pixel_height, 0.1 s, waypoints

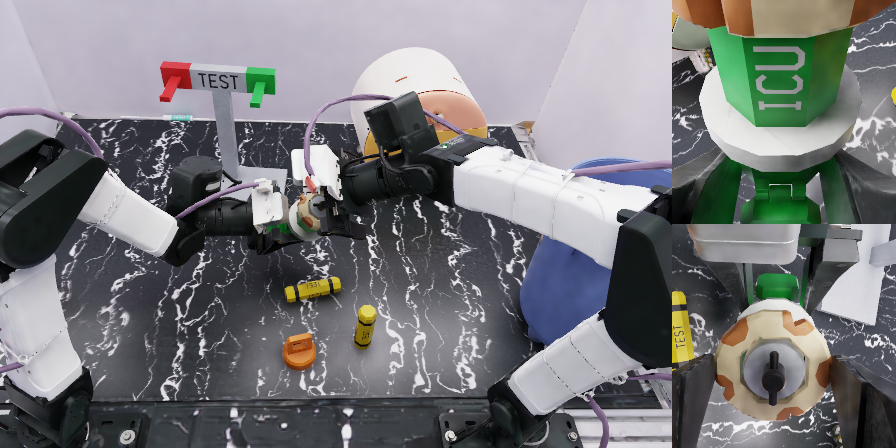R 6 524 535, -80 57 20, -15 -51 85, 70. L -29 611 579, 95 19 24, 12 47 -87, 46. Camera 708, 4 72 69, 100 -6 0

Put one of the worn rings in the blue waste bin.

R326201206499501500459 L298224097501499500489
